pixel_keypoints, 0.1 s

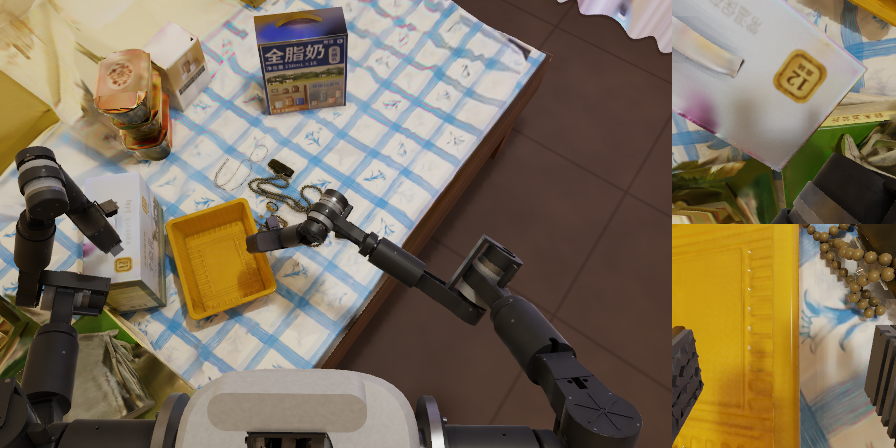R -172 46 1358, -45 11 89, 87 -15 46, 55. L -468 24 1118, -1 43 90, 70 64 -30, 80. Camera 1345, 0 -43 -90

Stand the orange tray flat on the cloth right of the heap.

R446524509416532510441526507 L244478499283542499255494499
